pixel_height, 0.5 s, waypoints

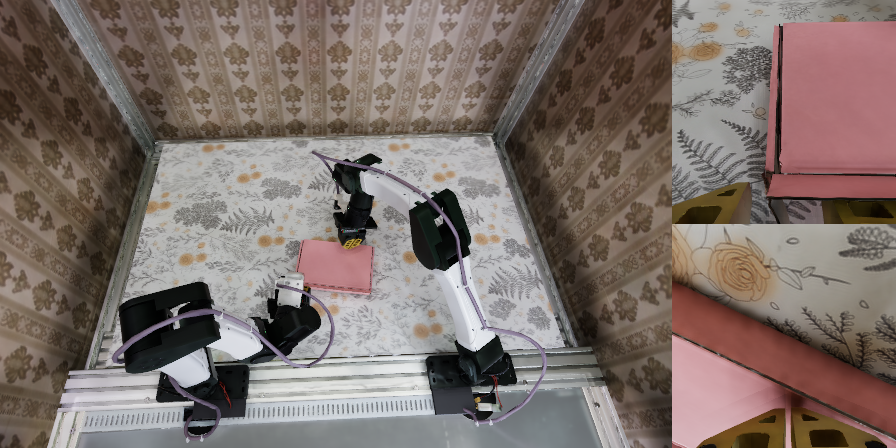R 44 892 476, -19 92 -34, 93 28 24, 0. L -90 899 355, 10 46 88, 99 -1 -10, 26. Camera 935, 1 86 52, 100 -1 0

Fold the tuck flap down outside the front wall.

R349254024493500494500 L292290036499508511499
